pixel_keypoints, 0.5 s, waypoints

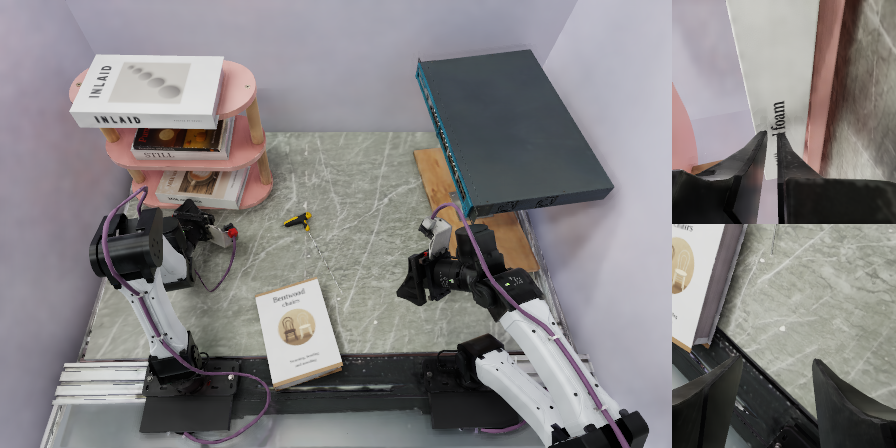R 158 131 865, -65 0 76, 74 -27 62, 53. L -386 -50 1078, 11 -68 73, -6 72 69, 9. Camera 966, 2 -52 -85

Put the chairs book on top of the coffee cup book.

R622602499563600501582583497 L336527490356486494353471489
